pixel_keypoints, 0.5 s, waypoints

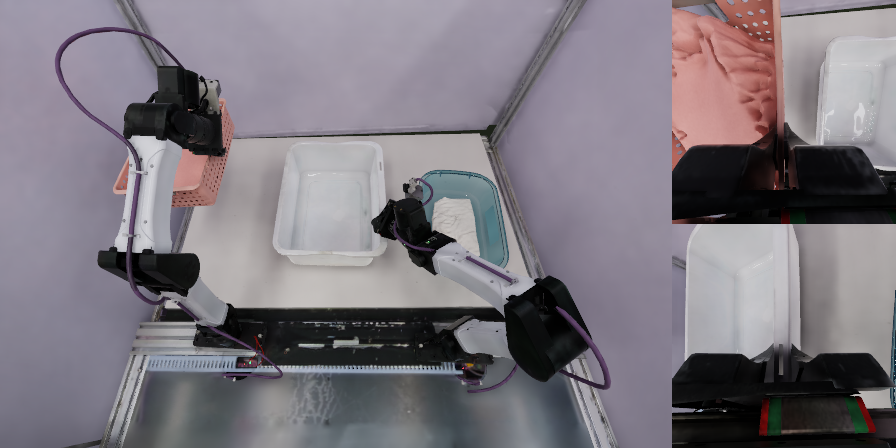R 125 -8 845, -26 -42 87, 88 26 39, 21. L -292 -185 715, -2 -20 98, 100 2 3, 4. Camera 859, -3 -49 -87

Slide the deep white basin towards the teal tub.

R563525495539494497548498492 L363386500387390500381390500
